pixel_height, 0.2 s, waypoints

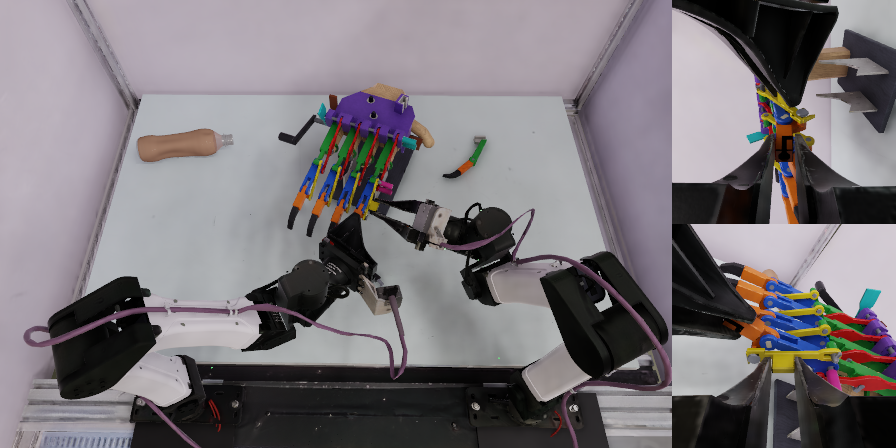R 67 752 475, -94 -15 31, 33 -54 77, 17. L 25 751 440, 64 10 76, -4 100 -9, 13. Camera 958, -1 86 51, 100 1 0

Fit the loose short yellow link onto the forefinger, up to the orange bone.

R380208206500500500483 L357225207500500500487
